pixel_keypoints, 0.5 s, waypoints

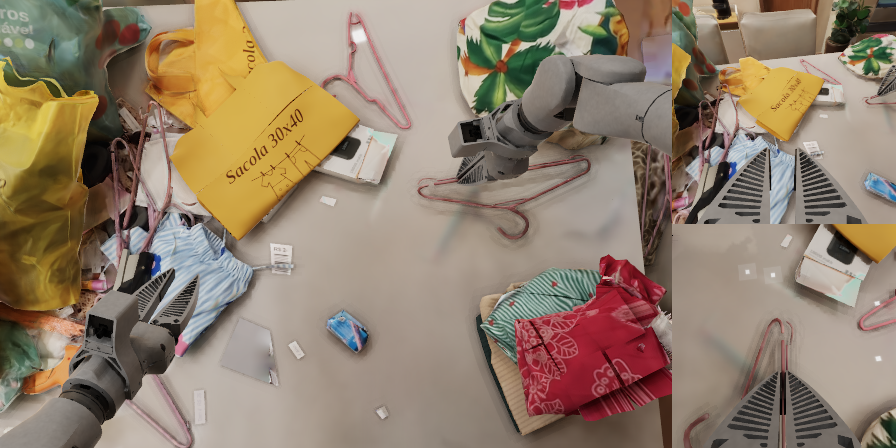R 230 -83 1055, -20 28 94, -14 -96 26, 3. L -231 86 882, 24 -50 83, 97 22 -15, 32. Camera 1056, -9 -24 -97

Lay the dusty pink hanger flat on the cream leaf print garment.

R656396514630452510624417515 L306663500364591500330579500
